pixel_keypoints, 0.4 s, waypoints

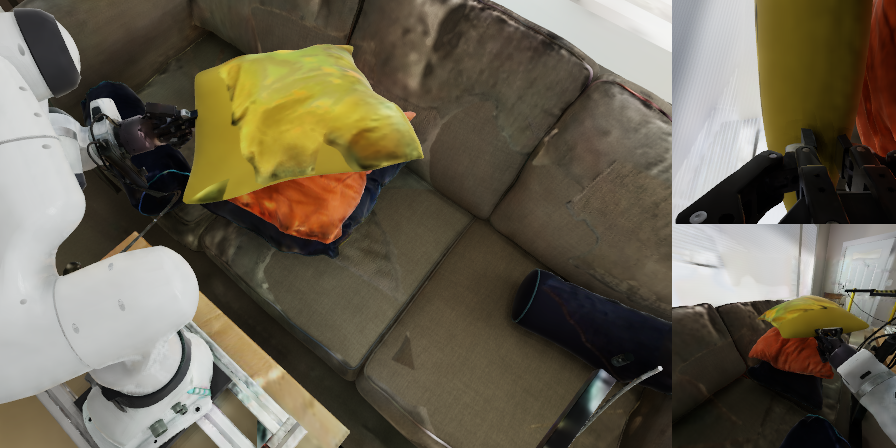R -291 -224 983, 96 -25 -9, 19 44 87, 18. Camera 1316, 0 -45 -89

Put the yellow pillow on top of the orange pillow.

R314373523363348533367356517
